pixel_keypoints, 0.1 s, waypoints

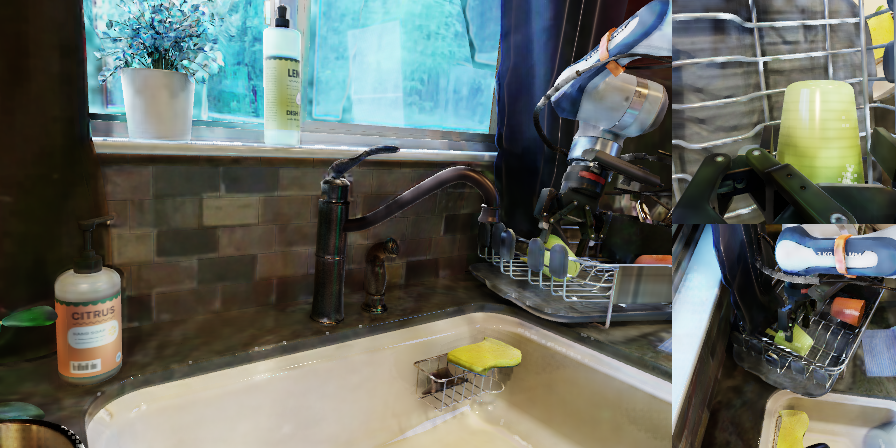R 439 48 882, -34 94 -5, -93 -34 -11, 78. Camera 296, 6 -98 -19

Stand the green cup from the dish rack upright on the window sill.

R740461498740560502699536503
